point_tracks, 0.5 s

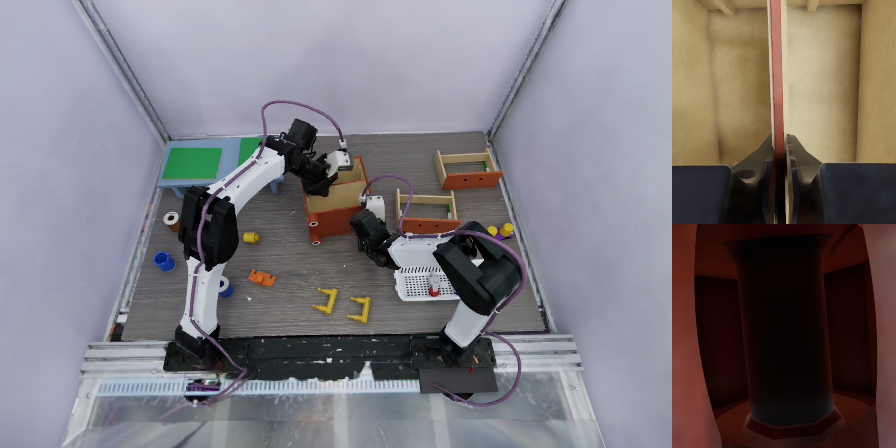R 99 40 1030, -3 -29 96, 99 -10 0, 24. L -27 -94 1003, 63 27 73, 16 87 -47, 8. Camera 929, -1 -51 -86
0: (375.3, 252.9, 0.915)
1: (362.4, 238.5, 1.030)
2: (377.3, 237.0, 1.030)
10: (296.3, 175.3, 0.916)
11: (327.2, 195.1, 0.996)
12: (325.7, 187.1, 1.009)

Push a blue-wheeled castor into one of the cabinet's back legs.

0: (375.8, 244.5, 0.911)
1: (364.9, 229.7, 1.024)
2: (371.7, 228.8, 1.025)
10: (294.9, 176.1, 0.915)
11: (325.0, 195.9, 0.998)
12: (324.1, 190.1, 1.008)
